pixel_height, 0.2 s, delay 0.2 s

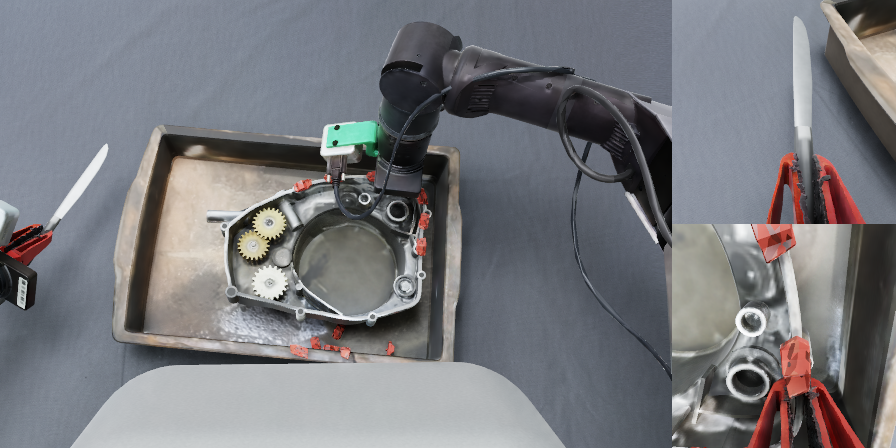R 105 795 337, 0 100 -7, 11 7 99, 6. L -312 788 257, 39 60 70, 87 0 -49, 11. Camera 885, 4 94 33, 100 -4 0

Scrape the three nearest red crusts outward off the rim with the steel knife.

R398180090500500500494 L061258020499498500489
